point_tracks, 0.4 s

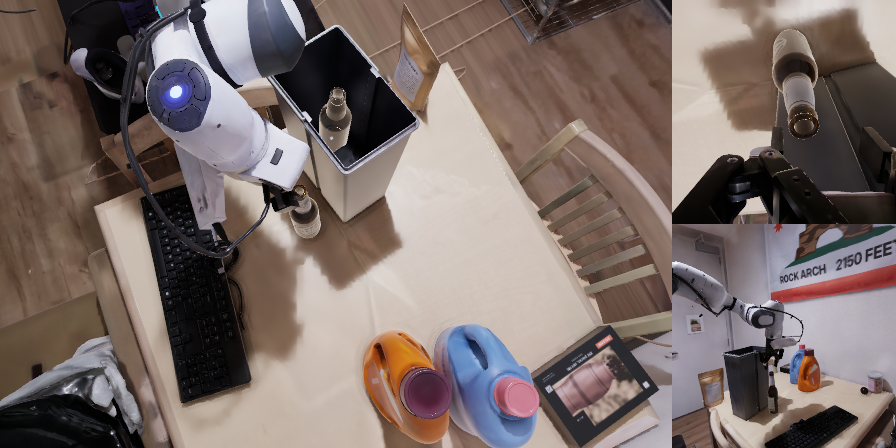R -80 -70 804, 21 18 96, -33 -91 24, 59. Camera 1023, -1 -27 -96
0: (261.9, 160.4, 0.689)
1: (295.2, 203.5, 0.794)
2: (280.9, 161.3, 0.814)

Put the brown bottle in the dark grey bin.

0: (270.0, 167.9, 0.683)
1: (306.5, 208.0, 0.788)
2: (287.6, 166.8, 0.808)
